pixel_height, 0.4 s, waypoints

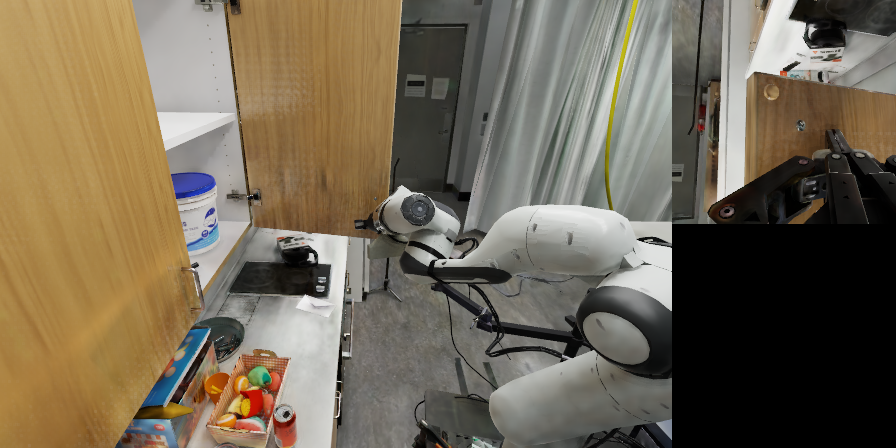R 99 449 924, -21 51 83, -97 -2 -23, 0. Camera 1000, 0 43 90, 100 0 0

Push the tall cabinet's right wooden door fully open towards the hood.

R368221558501498498500
